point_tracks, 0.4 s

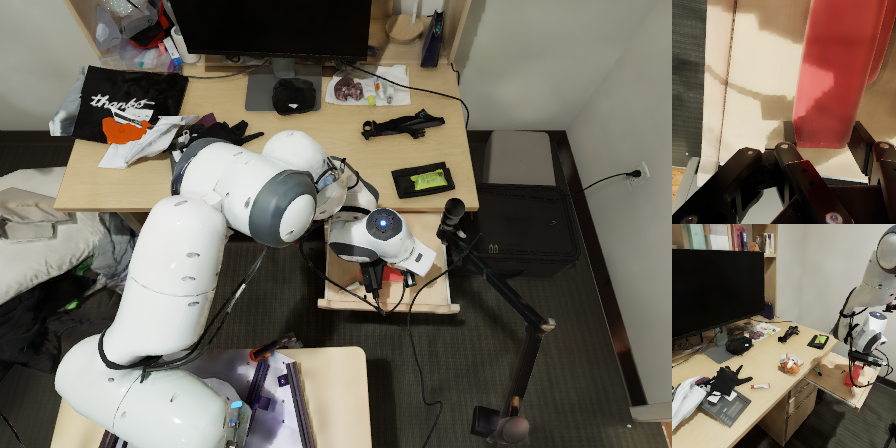R 197 124 1162, 29 37 88, -20 -88 43, 43. Camera 1080, 0 -45 -89
0: (402.1, 256.7, 1.056)
1: (412.3, 281.0, 1.149)
2: (405.9, 259.3, 1.176)

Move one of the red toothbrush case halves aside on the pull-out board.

0: (390.8, 232.0, 1.059)
1: (399.5, 252.3, 1.159)
2: (397.3, 244.5, 1.169)
